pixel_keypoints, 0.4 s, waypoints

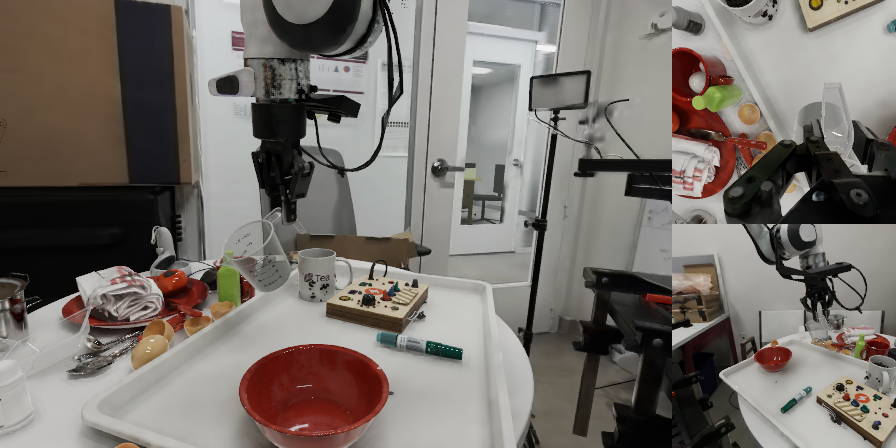R -82 -14 565, -2 94 34, 65 27 -71, 27. Camera 306, 2 -98 -18

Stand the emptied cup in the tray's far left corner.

R429453461398580335408584370
